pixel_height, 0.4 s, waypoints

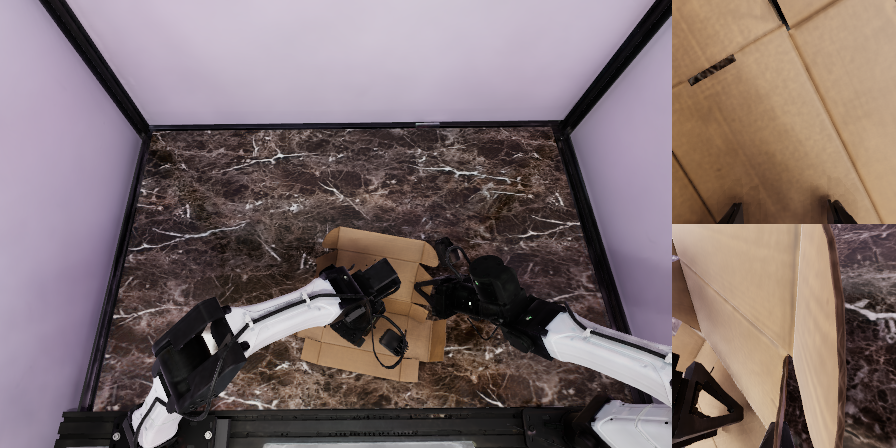R 169 818 233, -68 62 39, 73 57 37, 1. L 58 885 164, 24 96 -10, -60 7 -80, 44. Camera 908, -1 91 42, 100 1 0

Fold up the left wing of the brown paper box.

R422285089503504498499 L365330041517568516501
